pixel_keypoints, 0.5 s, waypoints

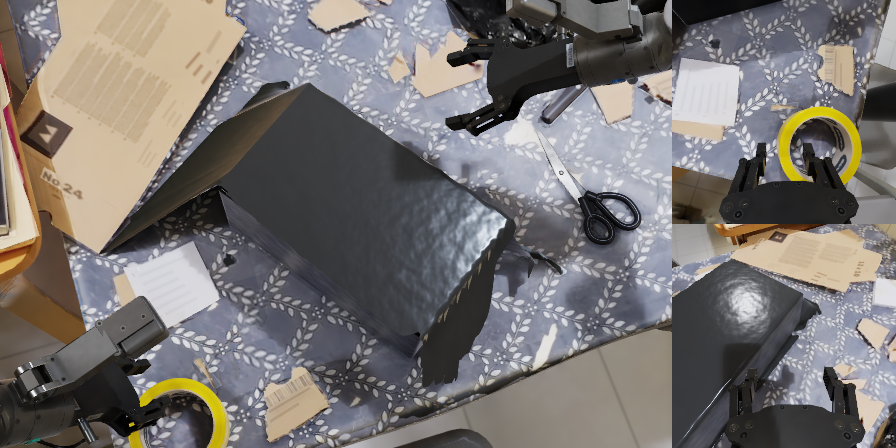R 135 -148 898, -82 14 55, 7 -94 33, 72. L -201 174 871, 43 6 90, 56 77 -32, 40. Camera 959, 0 -32 -95

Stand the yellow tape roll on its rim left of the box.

R726262500622360500623245502 L222770498310795500288714500
